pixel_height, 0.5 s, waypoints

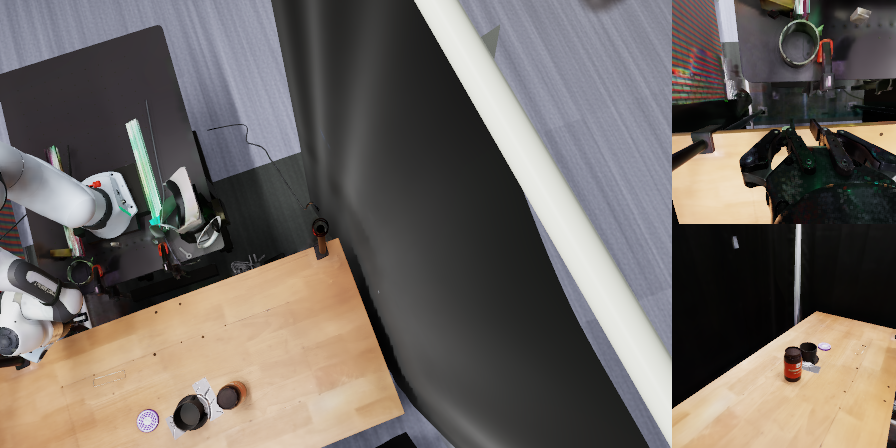R -798 1478 22, -4 99 16, 96 -1 29, 33. Camera 1545, 0 98 21, 100 0 0

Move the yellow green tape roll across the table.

R058280055504501502499
